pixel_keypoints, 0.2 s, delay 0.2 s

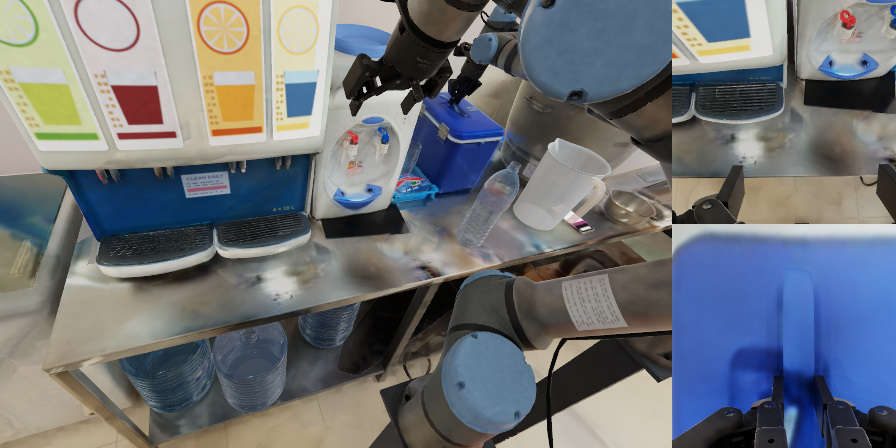R 445 -461 1223, -19 54 82, 94 -15 32, 22. L 69 -184 530, -27 30 92, 94 -13 32, 87. Camera 765, 12 -71 -69

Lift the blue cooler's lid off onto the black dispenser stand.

R635269493617313496621313490 L578247500571331501511333498
